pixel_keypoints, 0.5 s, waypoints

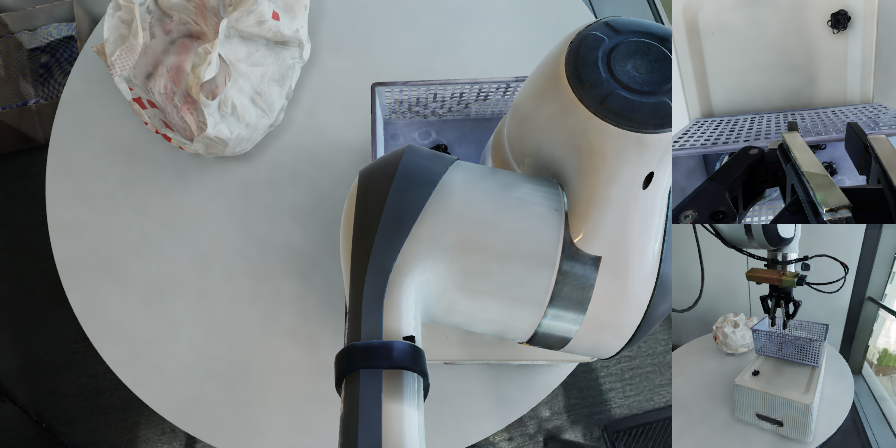R 162 -4 617, 5 21 98, -99 -8 7, 40. Camera 933, -7 -19 -98

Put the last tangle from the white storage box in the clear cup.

R605608699621623663569615665
